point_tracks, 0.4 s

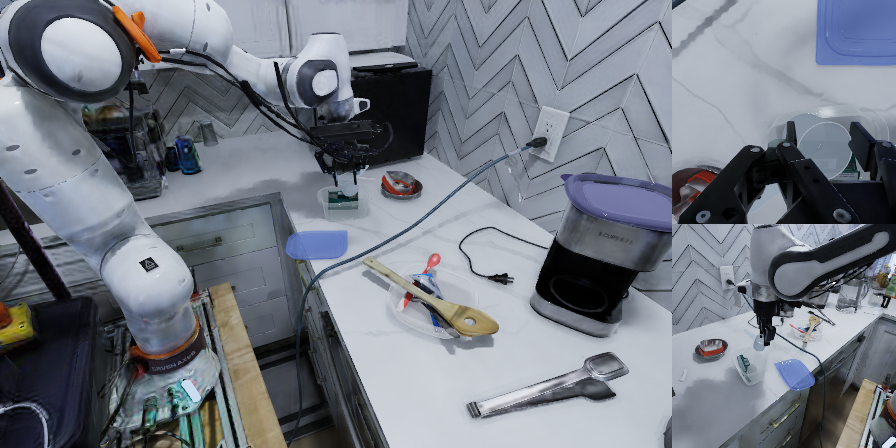R 26 -114 877, 14 83 54, -99 9 13, 47. Camera 544, -4 -82 -56
0: (339.7, 137.6, 0.812)
1: (358.5, 180.0, 0.873)
2: (333.4, 182.6, 0.881)

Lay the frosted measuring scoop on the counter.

0: (365.8, 140.2, 0.789)
1: (365.0, 187.1, 0.847)
2: (355.1, 184.8, 0.855)
